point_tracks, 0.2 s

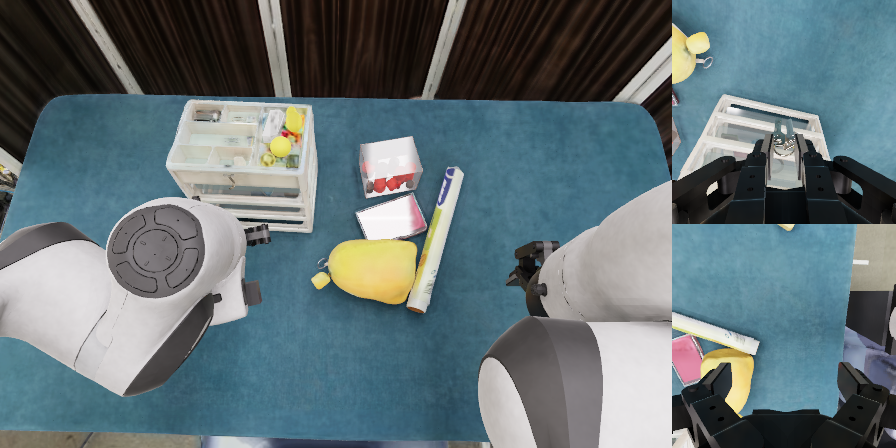R 220 114 535, 1 35 93, 0 93 -35, 85. L -155 25 660, -7 2 100, -98 19 -7, 18. Camera 858, 0 -35 -94
0: (569.4, 300.6, 0.423)
1: (514.8, 277.2, 0.554)
2: (528.1, 366.7, 0.516)
10: (213.5, 243.4, 0.541)
11: (217.0, 243.9, 0.659)
12: (242.8, 238.8, 0.662)

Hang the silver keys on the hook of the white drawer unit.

10: (210.0, 219.9, 0.555)
11: (223.6, 223.4, 0.674)
12: (237.0, 222.4, 0.675)
